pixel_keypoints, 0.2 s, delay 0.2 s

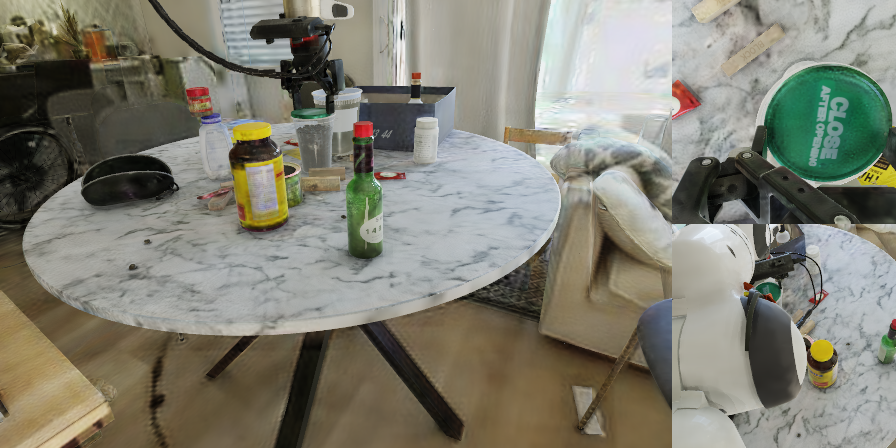R -47 -236 831, 5 90 44, -81 -22 54, 85. Camera 280, -5 -89 -44

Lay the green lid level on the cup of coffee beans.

R475246505491338518467336492
